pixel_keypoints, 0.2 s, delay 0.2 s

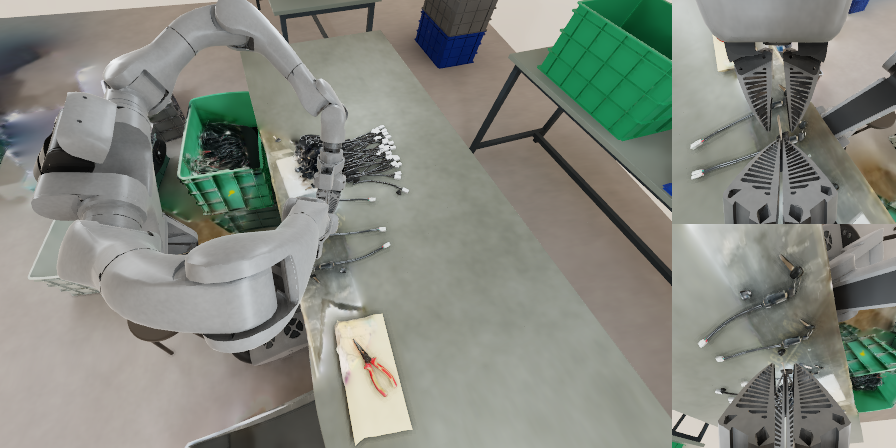R -36 10 955, 7 6 100, -99 -14 8, 31. L -32 -20 982, -8 85 52, -99 -14 8, 0. Camera 949, 1 -51 -86

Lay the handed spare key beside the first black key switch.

R485501500493505501487504499 L493444500490491500493492500
